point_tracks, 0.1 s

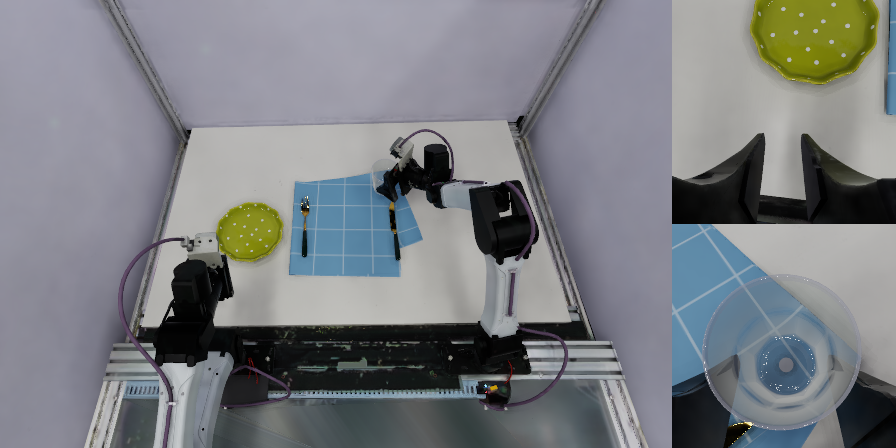R 152 -132 1115, -73 -26 63, 60 -69 40, 74. L -276 117 869, -11 -46 88, 99 -8 8, 29. Camera 955, -3 -50 -87
0: (421.1, 188.3, 1.039)
1: (377.7, 190.5, 1.096)
2: (394.7, 170.2, 1.134)
10: (208.5, 307.4, 0.764)
11: (229.2, 273.0, 0.871)
12: (207.9, 274.9, 0.868)

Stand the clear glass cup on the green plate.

0: (422.7, 182.8, 1.016)
1: (382.1, 179.5, 1.080)
2: (391.9, 167.6, 1.099)
10: (213.6, 312.5, 0.777)
11: (239.9, 283.7, 0.889)
12: (219.4, 284.2, 0.890)
